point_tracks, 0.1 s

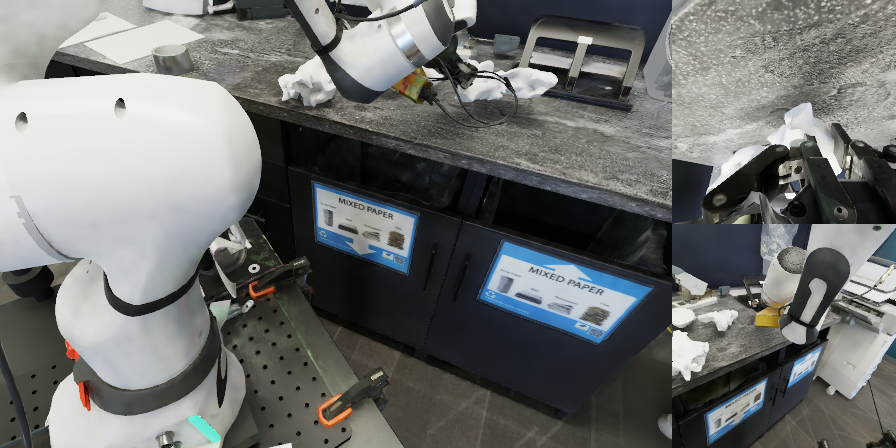R 251 -277 780, 62 25 75, -50 -60 62, 19. Camera 436, 0 -71 -70
0: (437.3, 48.5, 0.690)
1: (470.2, 87.7, 0.768)
2: (456.1, 80.1, 0.792)

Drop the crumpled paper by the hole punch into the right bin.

0: (436.1, 47.8, 0.688)
1: (465.4, 85.8, 0.771)
2: (458.3, 81.9, 0.784)
